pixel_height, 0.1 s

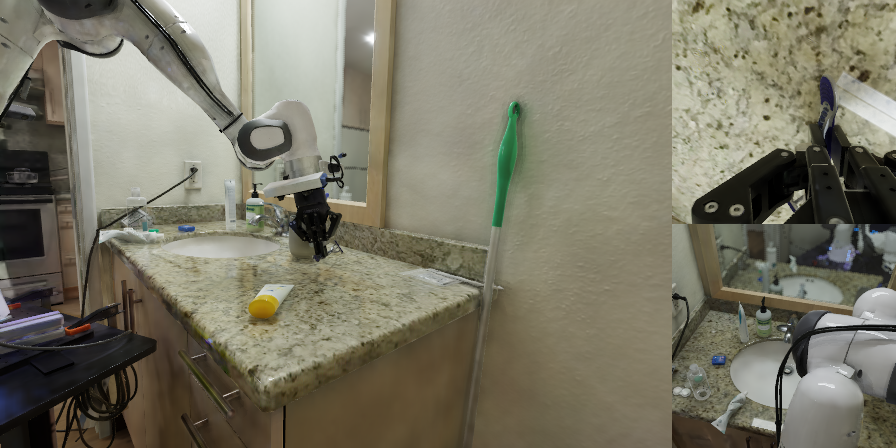R -29 183 773, 22 97 -5, -91 22 36, 12. Camera 228, 0 15 99, 100 -3 0

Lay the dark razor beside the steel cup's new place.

R324256035500500499488
